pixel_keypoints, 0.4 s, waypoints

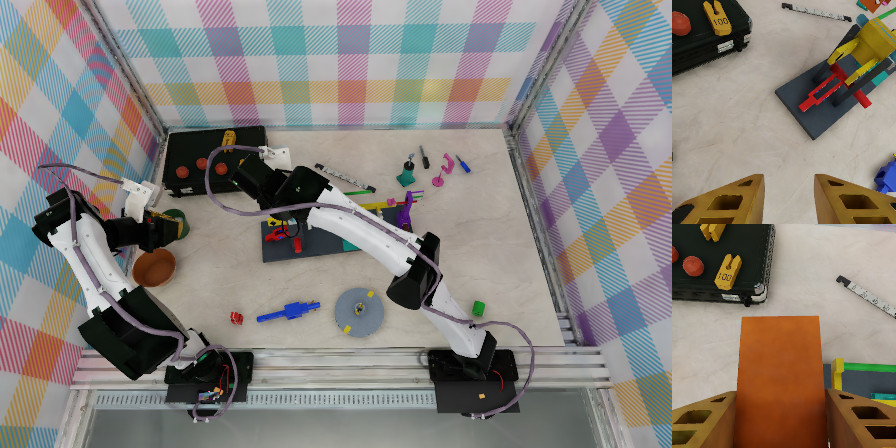R -124 -78 864, -16 -24 96, 98 -17 12, 41. L -349 0 836, 55 -15 82, 82 30 -49, 24. Camera 960, -1 -50 -87

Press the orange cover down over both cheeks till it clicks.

R451466522448451524456449516 L284514500347506498332494502
